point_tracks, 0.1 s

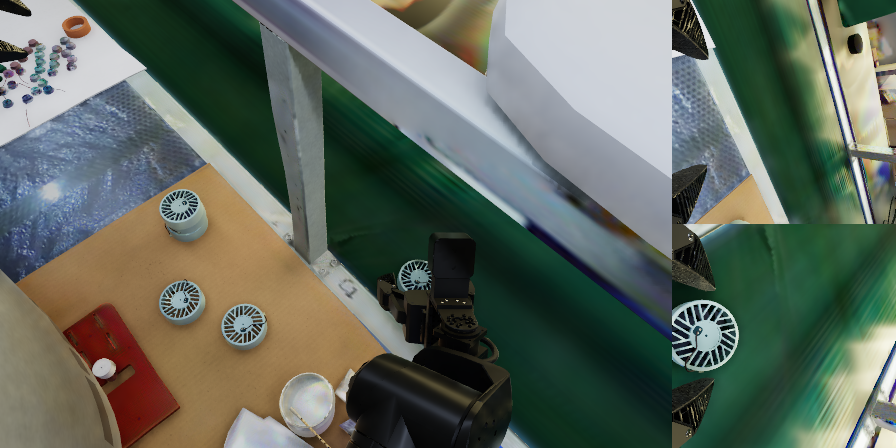R 129 81 764, 1 -28 96, 100 1 0, 78. L -470 -293 760, 77 14 63, 25 84 -49, 92. Camera 708, 0 -51 -86
0: (432.6, 310.2, 0.649)
1: (387.1, 275.7, 0.764)
2: (449.9, 276.4, 0.764)
10: (-64.2, 3.5, 0.685)
11: (32.6, 60.0, 0.733)
12: (36.3, 13.1, 0.788)

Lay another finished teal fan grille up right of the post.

0: (435.5, 305.7, 0.636)
1: (383.8, 271.7, 0.751)
2: (456.6, 271.8, 0.751)
